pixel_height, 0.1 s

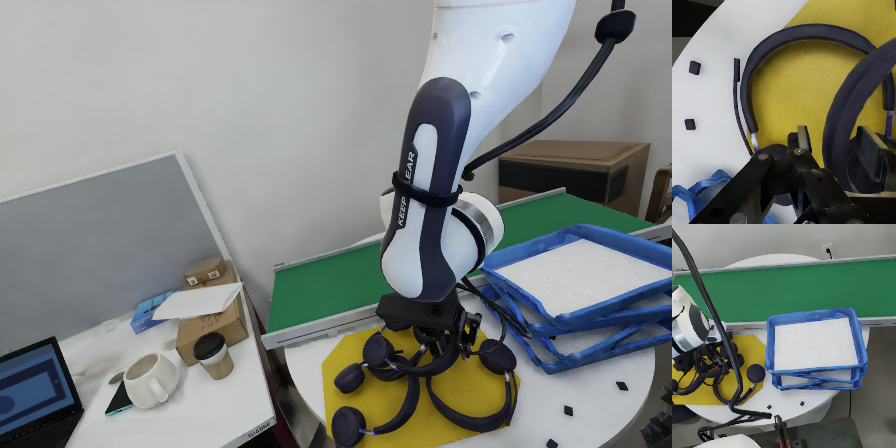R 110 493 413, 13 98 -12, -77 17 61, 39. Camera 599, -10 40 91, 97 24 0

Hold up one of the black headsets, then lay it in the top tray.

R454350106500500500499
